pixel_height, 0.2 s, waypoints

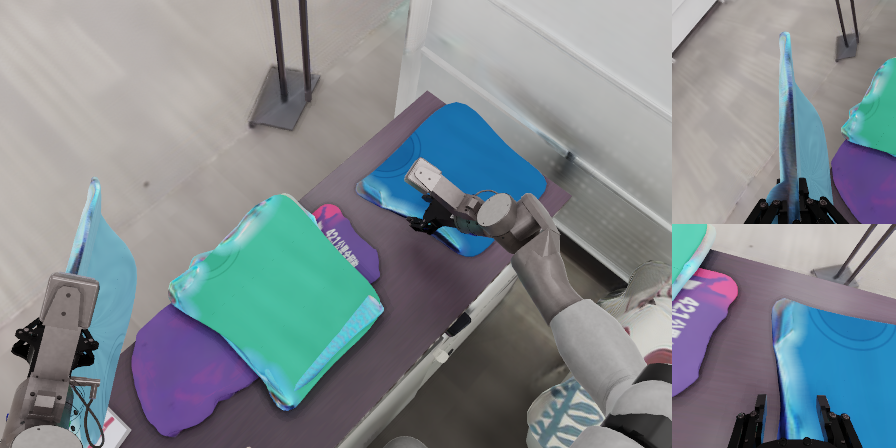R 165 1131 600, -44 75 49, 58 -18 80, 47. L -336 771 257, -24 58 78, 91 42 -4, 10. Camera 1195, 0 89 45, 100 0 0

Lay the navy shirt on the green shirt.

R421210055500500500501 L063319424500501500490
